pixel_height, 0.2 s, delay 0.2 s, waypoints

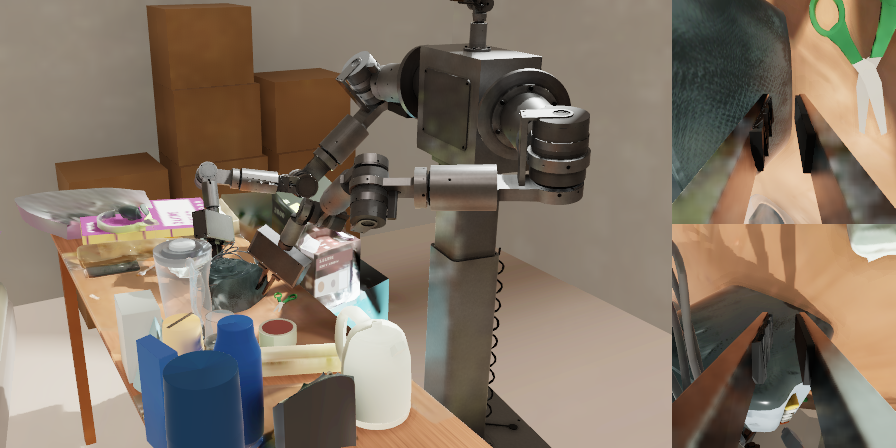R -343 853 1951, 14 85 -50, 35 43 83, 16. L -203 857 1830, -41 87 27, 78 49 -40, 16. Camera 911, 0 34 94, 100 0 0

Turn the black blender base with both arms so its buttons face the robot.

R224269058502512494499 L257291057490512504502
